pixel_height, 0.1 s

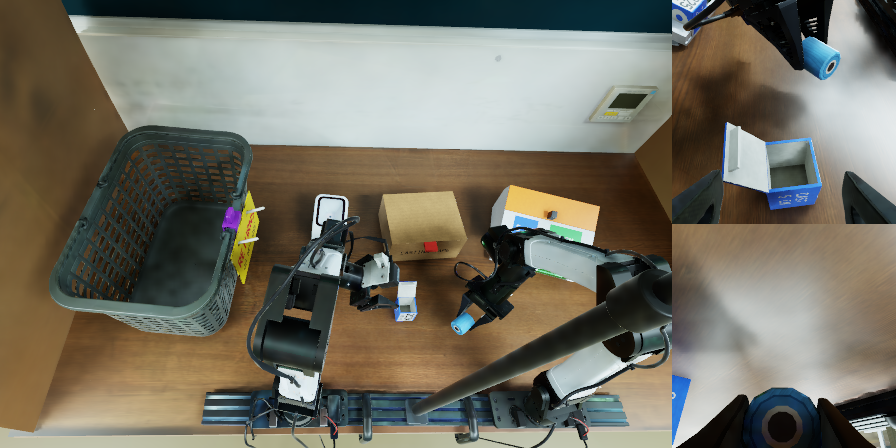R 340 882 307, -38 86 -33, 65 -1 -76, 36. L 160 828 350, 88 46 -8, -9 0 -100, 62. Camera 940, 3 84 54, 100 -4 0

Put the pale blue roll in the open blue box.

R468319058502499500493 L392292112500500500501
